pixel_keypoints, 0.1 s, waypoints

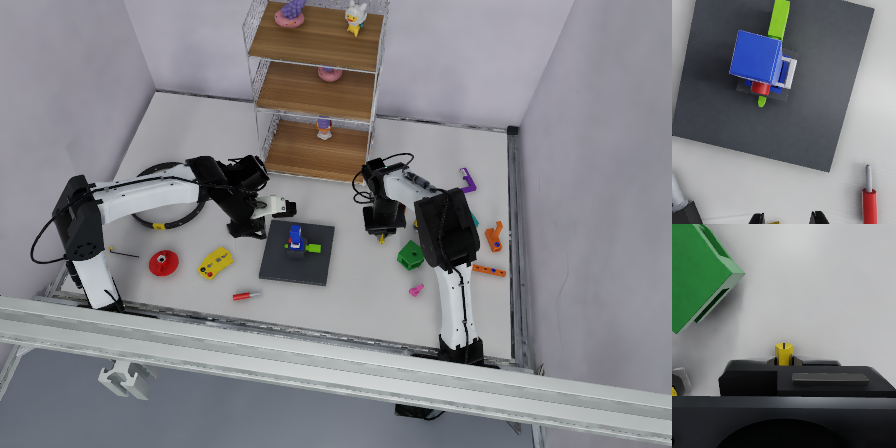R 118 28 1383, -1 53 85, -99 8 -6, 13. L -174 18 1239, 32 48 82, 11 84 -53, 21. Camera 1202, 1 -54 -84

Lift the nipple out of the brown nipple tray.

R549478500554515500536517500 L401473499426524498426498501
